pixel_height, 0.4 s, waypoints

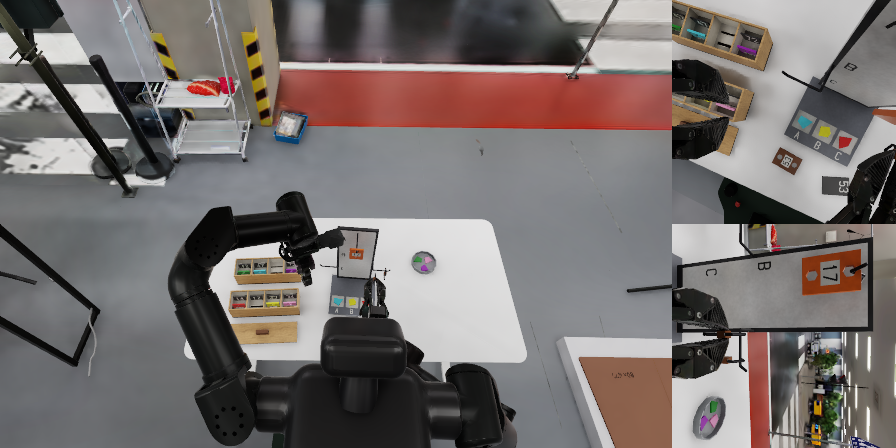R 133 1157 562, 8 16 98, 100 0 -8, 10. L -98 1105 543, 0 100 0, 37 0 -93, 17. Camera 1324, 0 82 57, 100 0 0

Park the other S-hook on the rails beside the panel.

R374277164501501499490 L305279219500500500501
